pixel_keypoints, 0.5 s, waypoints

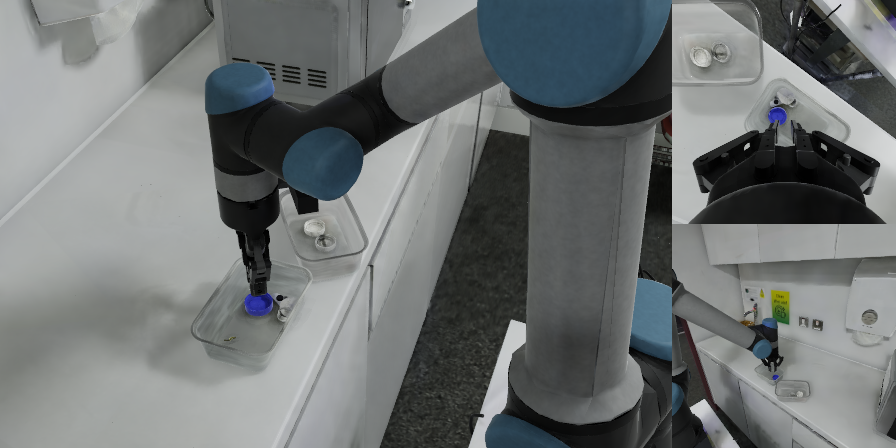R -107 71 1033, 0 77 63, 25 61 -75, 20. Camera 786, 0 -77 -64

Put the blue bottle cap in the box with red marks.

R417518531421604527425630531
